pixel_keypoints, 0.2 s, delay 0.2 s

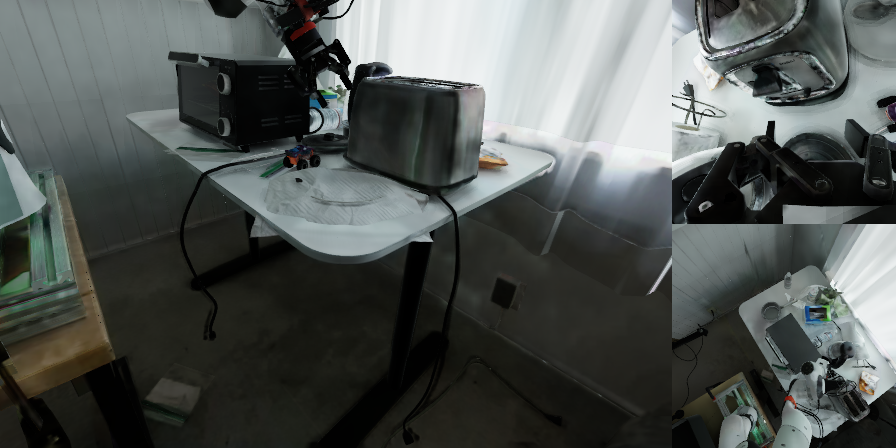R 3 -290 739, 57 78 25, -73 62 -28, 73. Camera 243, 3 -88 -48

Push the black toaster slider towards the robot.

R466210476514268484480303474
